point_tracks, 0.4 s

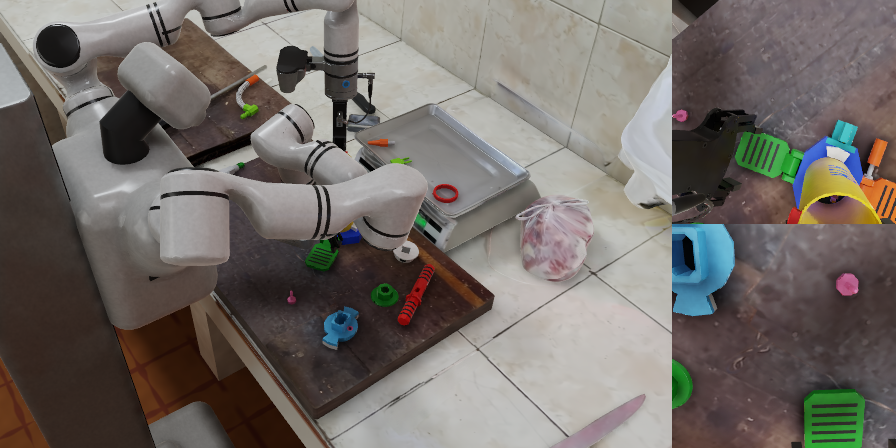R -34 31 1296, 13 50 86, -92 -27 29, 61. L 7 -112 1288, 0 79 62, 4 -61 79, 62. Camera 1010, 0 -73 -68
0: (307.3, 206.6, 1.194)
1: (337.9, 246.4, 1.284)
2: (298.2, 234.6, 1.308)
10: (340.0, 104.9, 1.214)
11: (340.3, 151.2, 1.320)
12: (338.9, 175.5, 1.255)

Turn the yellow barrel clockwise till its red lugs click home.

0: (307.3, 206.6, 1.194)
1: (338.1, 246.5, 1.284)
2: (297.9, 234.5, 1.308)
10: (338.2, 107.9, 1.208)
11: (336.2, 150.1, 1.319)
12: (341.1, 177.0, 1.259)
